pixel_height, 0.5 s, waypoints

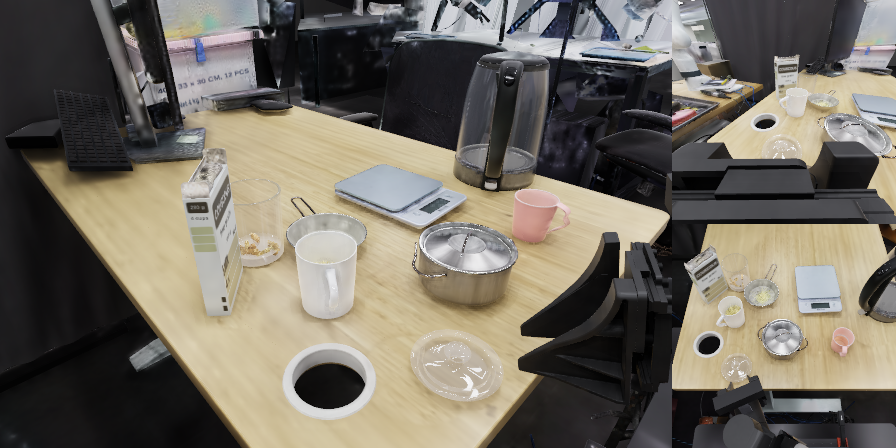R 174 288 277, -89 24 39, 40 0 92, 42. Camera 348, -1 49 87, 100 2 0

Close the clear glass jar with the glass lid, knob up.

R458348032500501500501
